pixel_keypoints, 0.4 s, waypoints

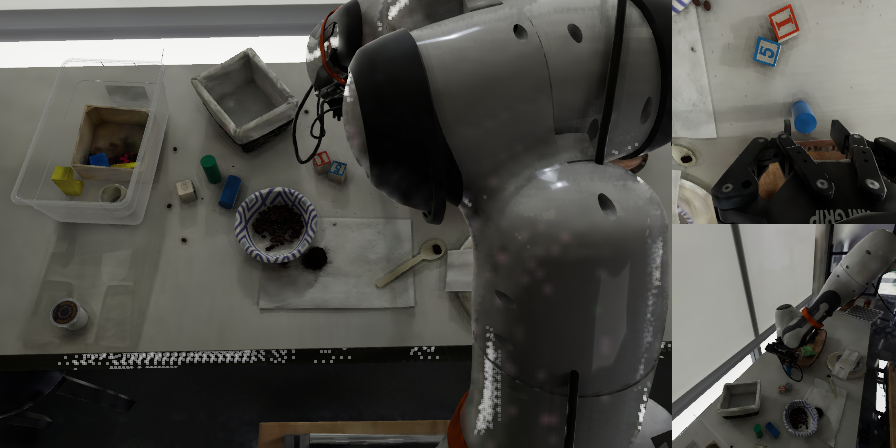R 88 -179 976, 2 46 89, 2 -89 46, 51. Camera 870, -1 -46 -89

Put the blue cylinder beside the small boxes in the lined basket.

R551314538546397536546357532
